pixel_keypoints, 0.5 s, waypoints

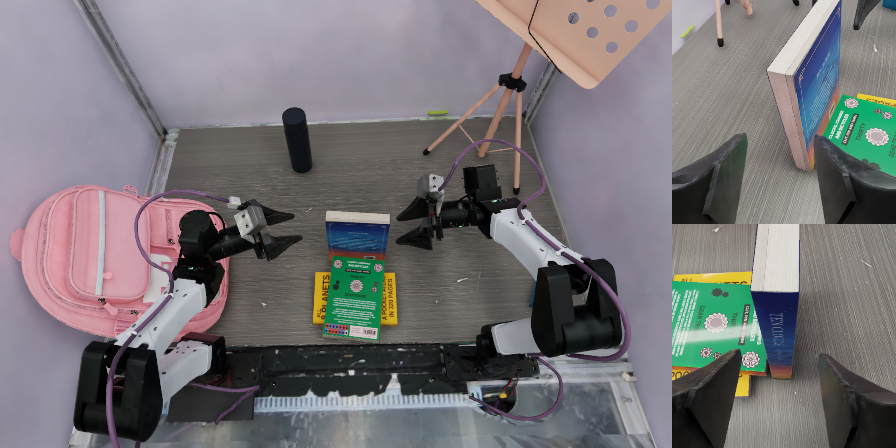R 146 9 910, -95 10 30, 7 -86 50, 57. L -93 6 869, 93 -32 19, 37 87 -34, 45. Camera 964, -4 -51 -86

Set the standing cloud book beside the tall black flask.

R613495502556523504558475506 L398558476458556497450523504
